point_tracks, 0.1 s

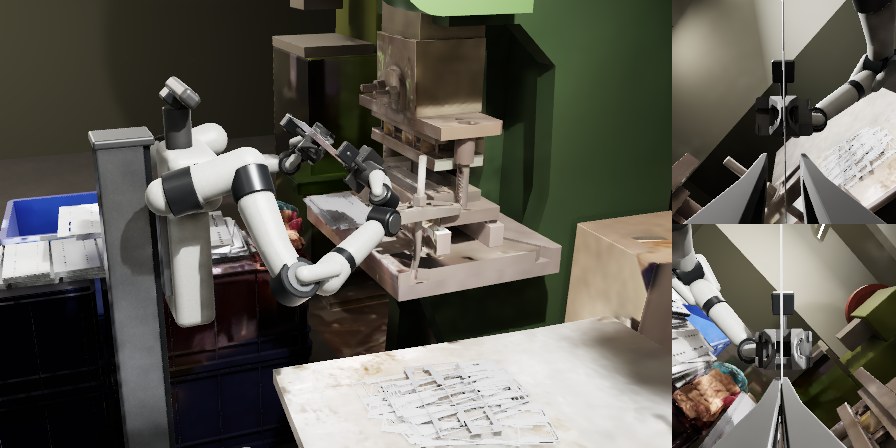R 17 -164 1900, -59 -45 67, 62 -79 3, 1. L -38 -206 2028, 22 15 -96, -61 79 -2, 21. Camera 915, 0 -94 -34
0: (373.5, 176.8, 1.820)
1: (340.2, 160.4, 1.900)
2: (345.5, 153.7, 1.900)
10: (312.5, 143.1, 2.143)
11: (316.6, 151.6, 2.027)
12: (326.1, 139.4, 2.028)

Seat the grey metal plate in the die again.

0: (373.5, 176.9, 1.820)
1: (340.4, 160.2, 1.900)
2: (345.4, 153.9, 1.900)
10: (313.5, 144.7, 2.136)
11: (317.8, 152.5, 2.019)
12: (326.8, 141.2, 2.020)
